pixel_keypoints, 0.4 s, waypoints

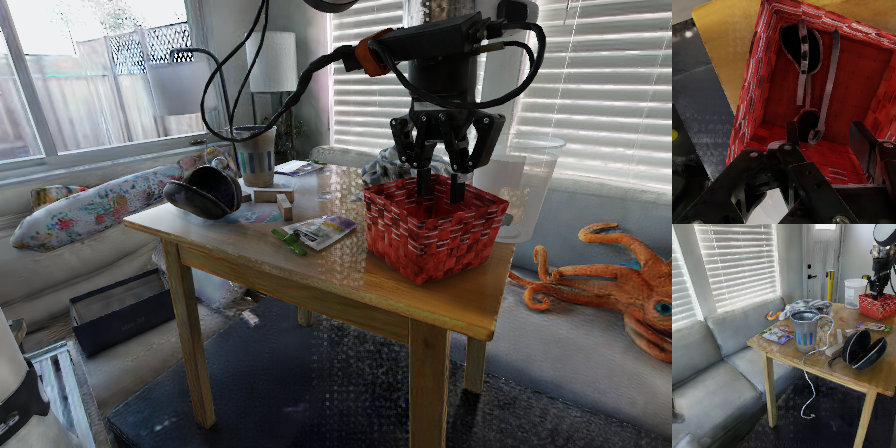R 130 -41 442, 7 95 31, -66 -19 72, 44. Camera 226, -2 -92 -39

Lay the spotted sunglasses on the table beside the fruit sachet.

R611313508637468501588458509
